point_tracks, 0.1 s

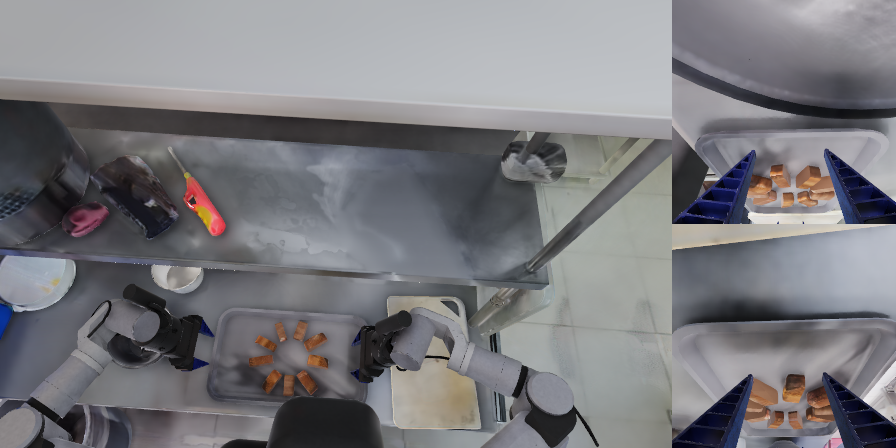R 47 352 1154, -36 41 84, -6 88 -46, 69. L -338 330 1160, 33 46 83, 6 -88 47, 69. Camera 1237, 2 -47 -88
0: (373.9, 350.6, 1.053)
1: (354.9, 341.5, 1.174)
2: (353.3, 376.2, 1.133)
10: (179.5, 338.1, 1.061)
11: (211.1, 332.4, 1.181)
12: (204.3, 366.9, 1.139)

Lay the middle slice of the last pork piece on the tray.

done
